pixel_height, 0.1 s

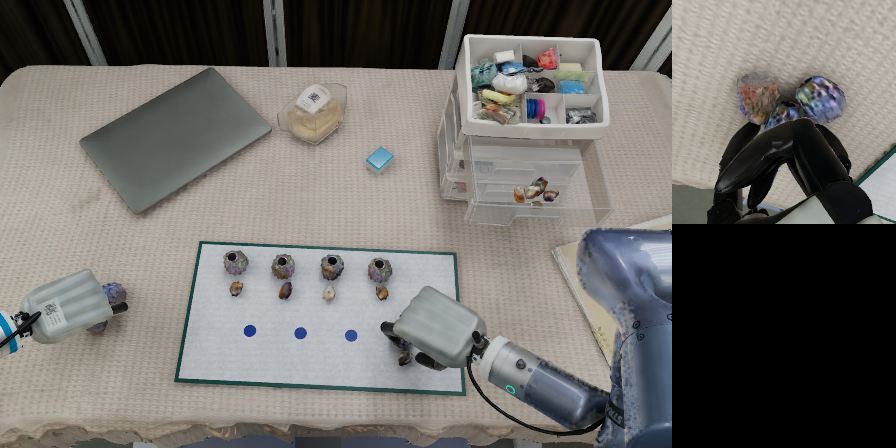R 117 801 242, -31 94 -16, -81 -17 56, 27, tips -16 97 113, -31 124 134, -30 80 81, -46 82 72, -61 84 62. L -364 853 305, 2 100 -3, 90 0 43, 49, tips 24 93 118, 42 136 132, 35 83 75, 52 79 71, 66 78 58. Camera 871, 1 87 49, 100 -1 0

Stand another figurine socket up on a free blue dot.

R410349071500500500506t500500500i500500500r500500500 L095318017500500500479t498504495i500493499m500500500
